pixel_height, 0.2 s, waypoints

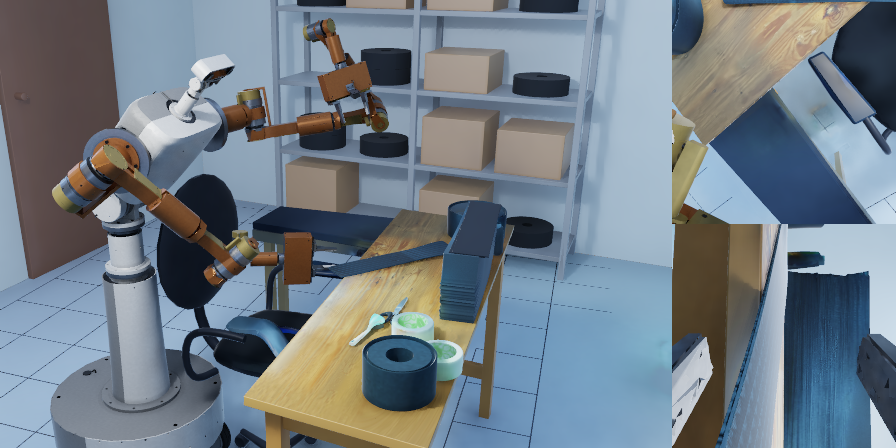R -12 856 2040, 99 5 16, 5 -100 -1, 51. L 60 451 2247, 29 95 -9, -85 21 -48, 84. Camera 875, 0 34 94, 100 0 0

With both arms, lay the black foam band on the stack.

R333262009502504496493 L355115424
